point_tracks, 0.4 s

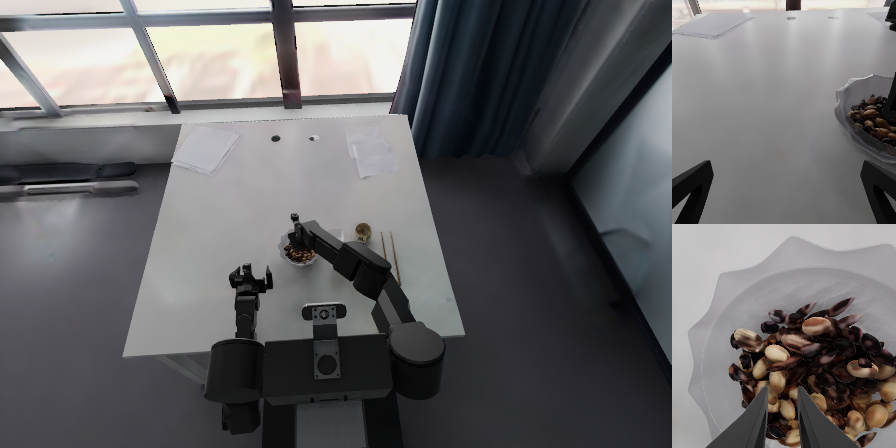R -152 92 1450, -30 45 84, 87 -23 44, 20. L -301 165 1323, -6 -59 80, 100 -3 6, 99. Camera 1321, 0 -55 -83
0: (304.9, 234.5, 1.349)
1: (293.4, 248.4, 1.441)
2: (302.5, 245.8, 1.458)
10: (249.2, 293.7, 1.227)
11: (270.1, 268.7, 1.327)
12: (237.1, 269.7, 1.320)

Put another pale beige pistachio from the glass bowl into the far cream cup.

0: (304.5, 234.6, 1.348)
1: (293.0, 248.6, 1.440)
2: (301.9, 246.1, 1.458)
10: (249.3, 293.7, 1.227)
11: (270.1, 268.6, 1.327)
12: (237.1, 269.7, 1.320)
